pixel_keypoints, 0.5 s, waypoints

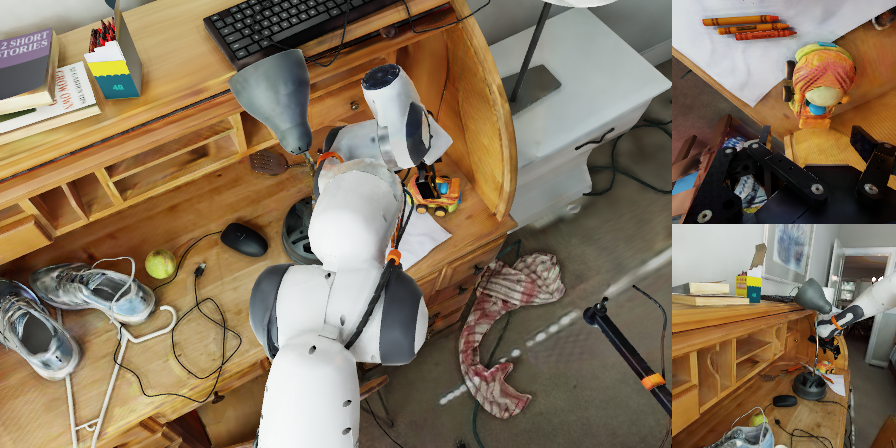R 217 -95 1267, 42 45 79, 10 -88 46, 89. Camera 1311, 0 -49 -87

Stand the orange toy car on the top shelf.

R584387509601466509603398508
